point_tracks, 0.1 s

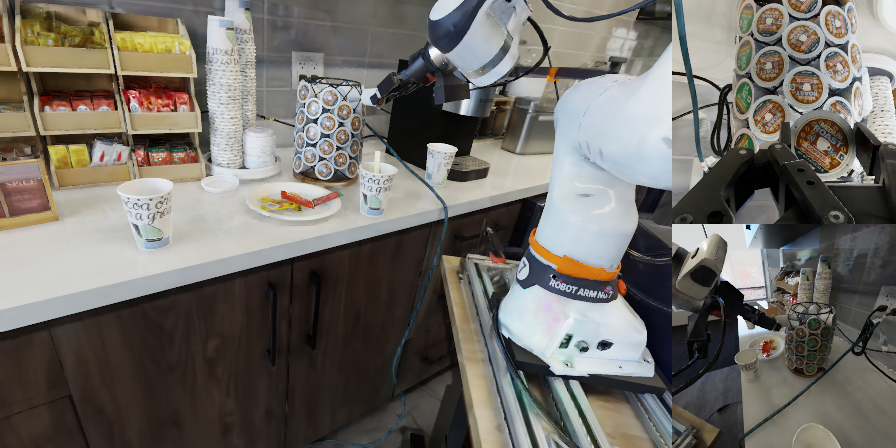R 109 -303 898, -64 29 71, -65 29 -70, 50. Camera 376, 9 -89 -45
0: (420.6, 69.8, 0.813)
1: (388.9, 98.2, 0.923)
2: (372.5, 99.7, 0.874)

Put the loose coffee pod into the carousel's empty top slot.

0: (420.0, 68.4, 0.815)
1: (384.1, 97.3, 0.911)
2: (377.1, 98.0, 0.890)
